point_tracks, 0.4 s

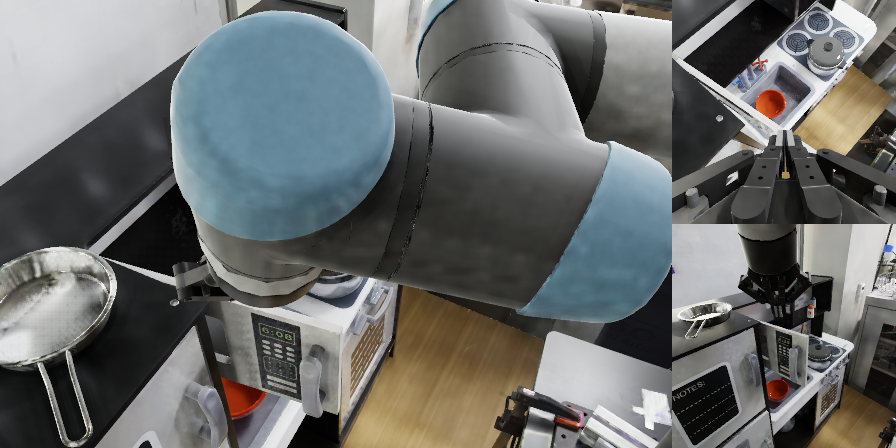R -58 48 469, -14 29 95, 96 -20 20, 1. Camera 772, 0 -72 -70
0: (267.4, 245.3, 0.355)
1: (250.9, 286.6, 0.467)
2: (276.9, 280.9, 0.471)

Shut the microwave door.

0: (257.0, 293.7, 0.356)
1: (244.0, 323.2, 0.468)
2: (268.7, 317.4, 0.472)
